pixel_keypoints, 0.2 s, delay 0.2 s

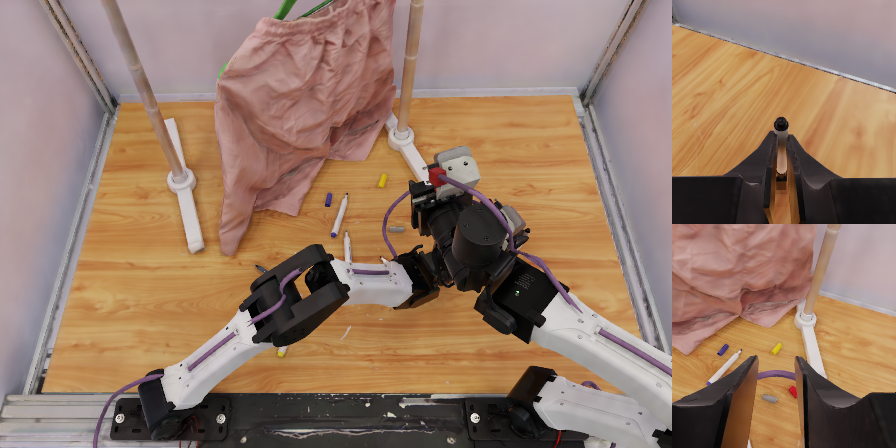R 132 -64 814, -28 -80 54, 95 -32 2, 30. L 342 22 985, 89 -40 20, 45 76 -47, 8. Camera 979, -3 -50 -86

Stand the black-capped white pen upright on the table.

R610534508567446510594432508 L632566507688529509682517505
